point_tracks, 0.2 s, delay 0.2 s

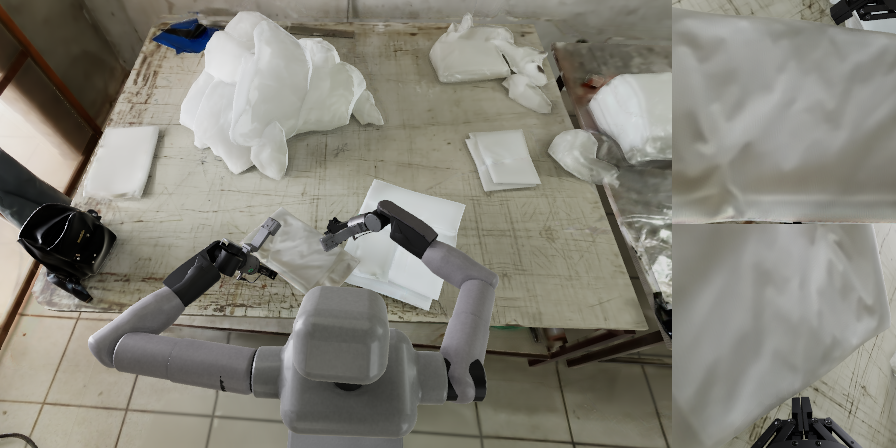R -30 33 1282, -61 18 77, -40 -91 -11, 0. L -206 165 1221, 32 31 90, 81 40 -43, 0. Camera 1253, -1 -49 -87
0: (349.5, 227.3, 1.190)
1: (328.7, 235.9, 1.283)
2: (326.3, 230.7, 1.281)
10: (255.4, 266.2, 1.113)
11: (276.3, 274.9, 1.217)
12: (271.9, 272.1, 1.225)

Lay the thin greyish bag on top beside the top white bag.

0: (376.8, 229.0, 1.184)
1: (353.4, 239.1, 1.274)
2: (350.8, 234.1, 1.272)
10: (290.2, 272.7, 1.096)
11: (308.5, 279.4, 1.201)
12: (303.6, 276.8, 1.209)
